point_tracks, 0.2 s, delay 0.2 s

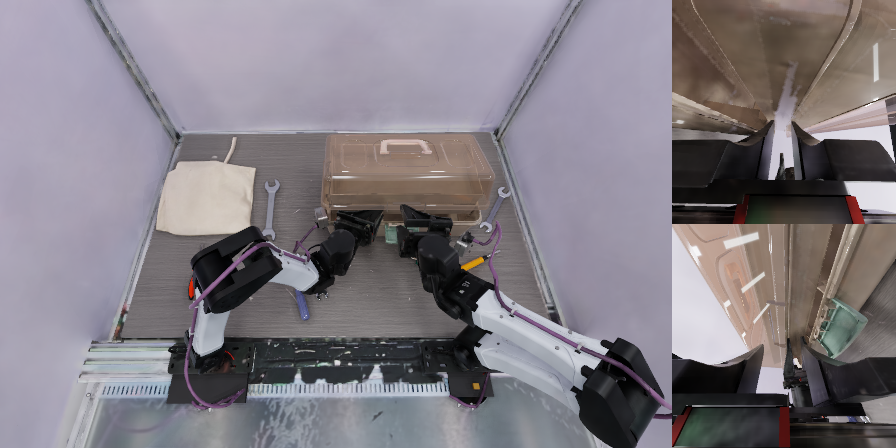R 167 -12 792, 0 -69 72, 0 72 69, 64. L 108 -29 851, 41 -74 53, -6 -60 -80, 27. Camera 864, -1 -49 -87
0: (413.4, 257.1, 0.706)
1: (407.3, 206.1, 0.763)
2: (402.3, 231.3, 0.821)
10: (360.6, 248.9, 0.787)
11: (377.9, 207.0, 0.832)
12: (377.1, 218.4, 0.869)

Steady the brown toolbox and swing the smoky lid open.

0: (414.7, 235.7, 0.715)
1: (414.3, 184.9, 0.764)
2: (408.5, 210.2, 0.826)
10: (358.1, 253.2, 0.803)
11: (374.9, 213.1, 0.855)
12: (372.9, 225.3, 0.894)
